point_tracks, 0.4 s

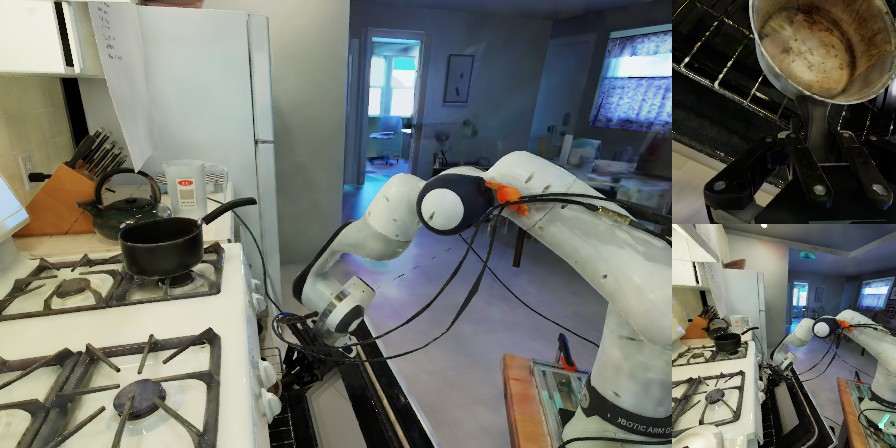R -131 427 1000, -60 79 8, -61 -53 60, 24. Camera 441, 3 -94 -34
0: (314.0, 349.9, 0.990)
1: (291.4, 390.9, 0.987)
2: (282.7, 378.0, 1.013)

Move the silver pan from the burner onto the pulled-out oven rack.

0: (314.8, 350.1, 0.987)
1: (290.0, 387.9, 0.991)
2: (285.9, 381.9, 1.004)
